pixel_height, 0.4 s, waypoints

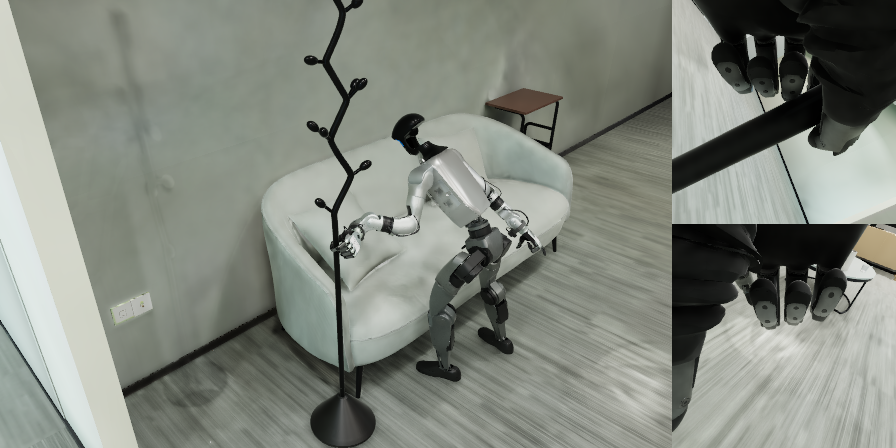R 784 1341 2081, -13 99 11, -86 -17 48, 91, tips -27 -51 133, -35 -166 122, -3 -86 83, 11 -90 81, 23 -97 75. L -46 1062 1704, -96 4 -27, 27 -2 -96, 9, tips 6 87 131, 7 110 132, 9 90 84, 21 93 81, 32 98 73. Camera 1915, -1 49 87, 100 3 0

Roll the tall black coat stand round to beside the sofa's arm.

R529253574 L326252849502505503491t500500500i500500500
